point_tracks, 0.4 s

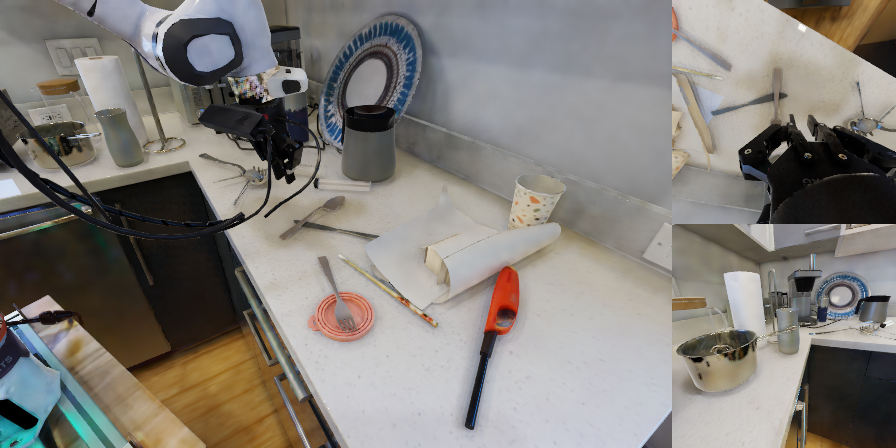R -110 -104 700, 15 74 66, -78 -32 53, 29. Camera 410, -2 -83 -56
0: (268.6, 122.3, 0.621)
1: (292.7, 178.2, 0.687)
2: (276.6, 172.7, 0.713)

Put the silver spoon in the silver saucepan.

0: (291.9, 131.7, 0.625)
1: (314.2, 185.4, 0.694)
2: (297.7, 179.1, 0.720)
